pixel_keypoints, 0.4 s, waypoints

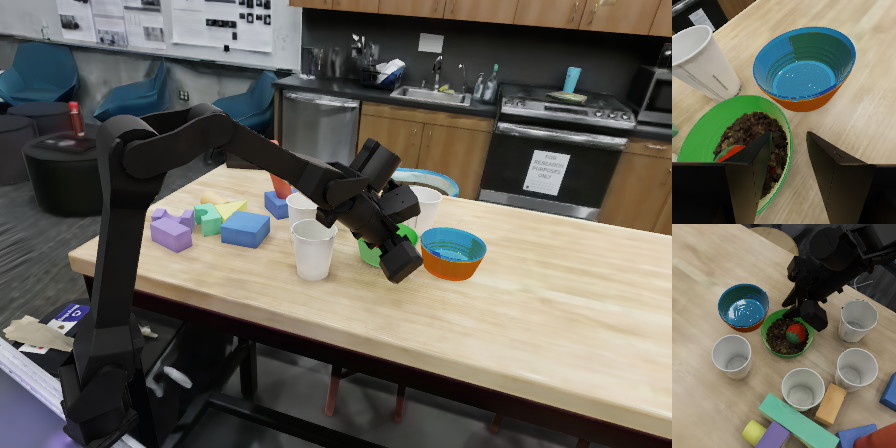R 119 45 773, 59 42 69, 34 64 -69, 32. Camera 443, 6 -88 -47

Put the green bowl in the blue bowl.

R530498506563535491568546519
